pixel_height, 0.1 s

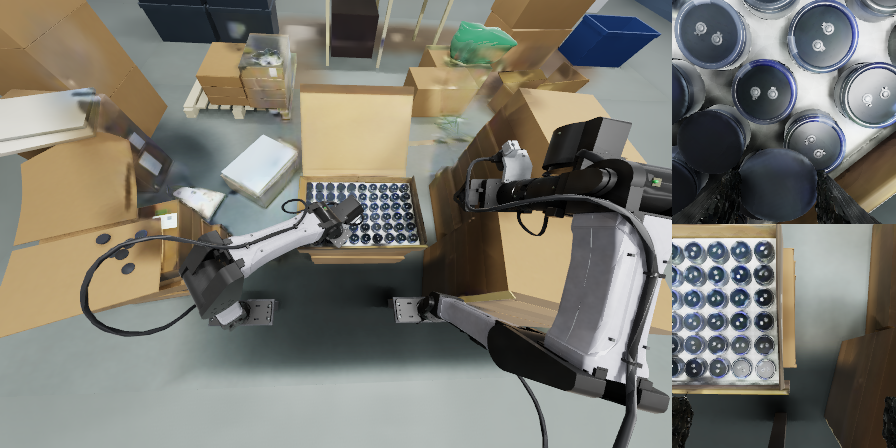R 348 418 221, -4 90 43, 100 4 1, 94. L 10 663 203, 13 98 18, 73 3 -68, 39. Camera 752, 1 94 34, 100 -1 0

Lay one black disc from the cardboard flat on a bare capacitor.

R476197335 L339234094500502495496
